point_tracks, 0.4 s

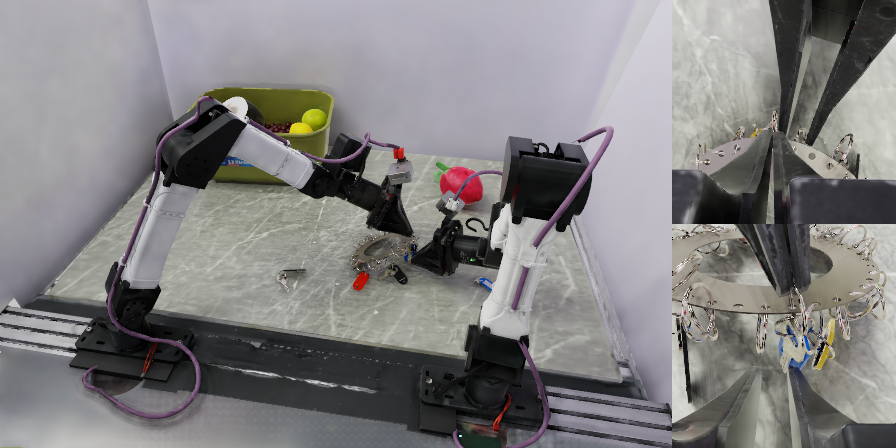R 173 68 978, -84 -12 54, 52 -51 69, 16. L 150 10 964, 91 40 7, -21 60 -77, 2. Camera 705, 0 -78 -62
0: (474.2, 265.5, 0.914)
1: (414.4, 260.8, 0.966)
2: (421.0, 251.4, 0.991)
10: (355.4, 205.5, 0.956)
11: (407.2, 232.2, 0.956)
12: (408.2, 225.7, 0.973)

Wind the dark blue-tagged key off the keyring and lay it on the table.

0: (480.8, 262.7, 0.909)
1: (420.1, 257.7, 0.959)
2: (426.2, 248.1, 0.983)
10: (355.4, 205.6, 0.956)
11: (407.2, 232.0, 0.957)
12: (408.1, 226.1, 0.972)
